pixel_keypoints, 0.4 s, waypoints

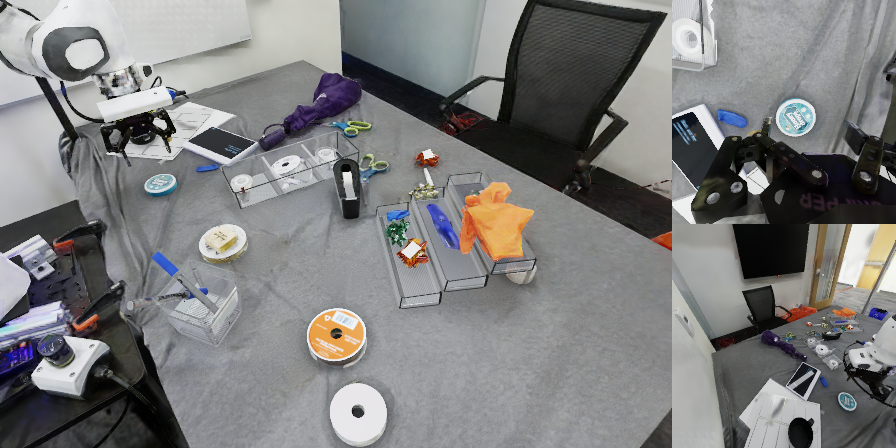R -441 -156 945, 5 75 66, -84 38 -38, 88. Camera 613, -5 -73 -68

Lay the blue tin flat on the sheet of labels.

R299337536339391539295417533
